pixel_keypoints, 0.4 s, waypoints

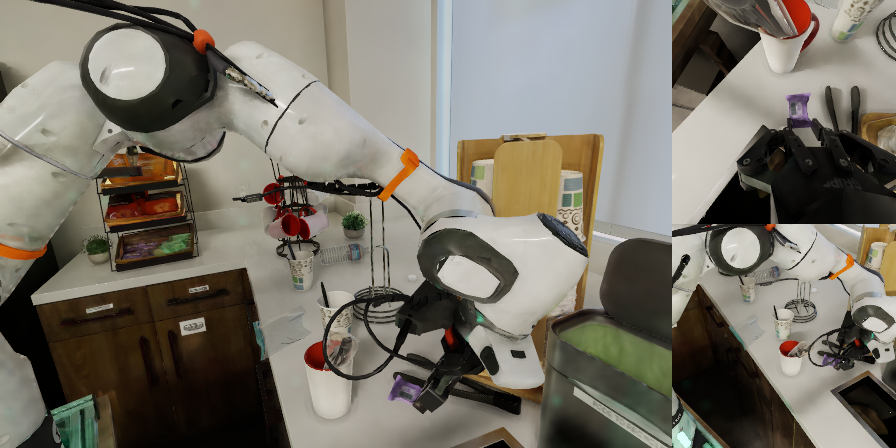R 148 282 572, -32 79 52, 57 -28 77, 41. Camera 503, -7 -96 -27

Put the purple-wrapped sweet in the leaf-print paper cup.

R599614520573699542574684492
